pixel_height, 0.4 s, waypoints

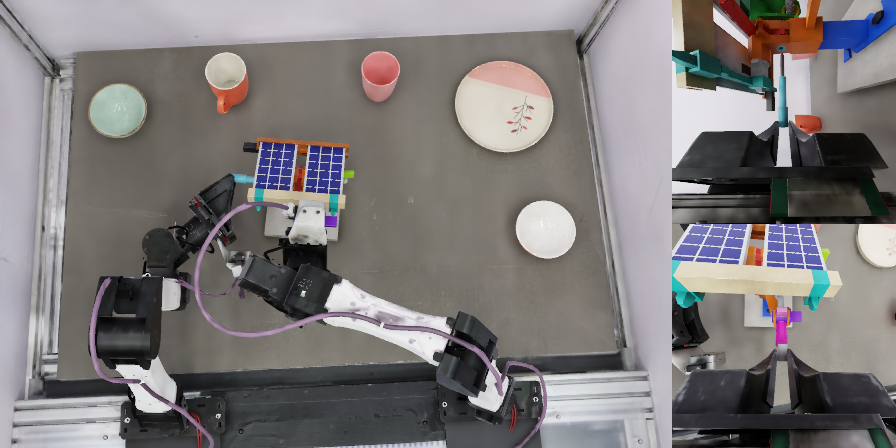R -47 1259 291, 10 65 76, 99 -6 -8, 14. L -203 1299 427, 77 0 64, -1 100 1, 15. Camera 1441, 0 97 26, 100 0 0

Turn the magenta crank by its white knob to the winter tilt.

R306251173499500504486 L231184142500499500485
